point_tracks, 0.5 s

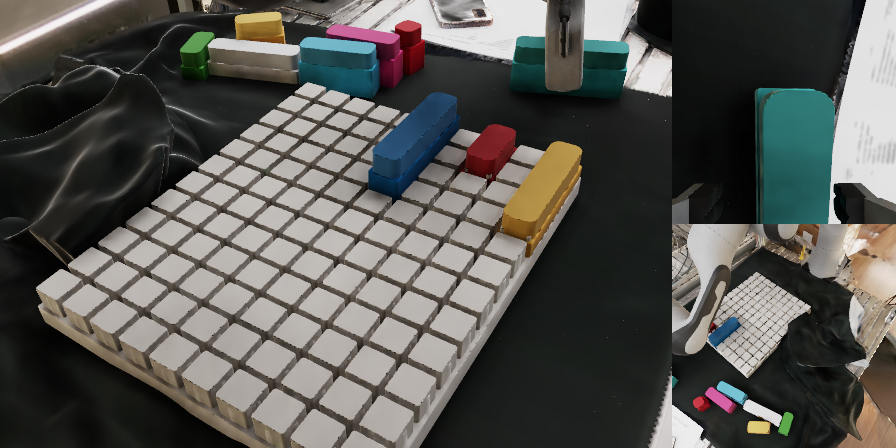R 266 -192 787, 25 60 76, 22 -80 55, 63. Camera 425, -6 -76 -65
0: (567.3, -34.7, 0.695)
1: (565.0, 82.2, 0.764)
2: (567.4, 34.0, 0.810)

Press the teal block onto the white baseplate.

0: (570.1, -30.4, 0.702)
1: (567.5, 85.2, 0.770)
2: (569.8, 36.6, 0.817)
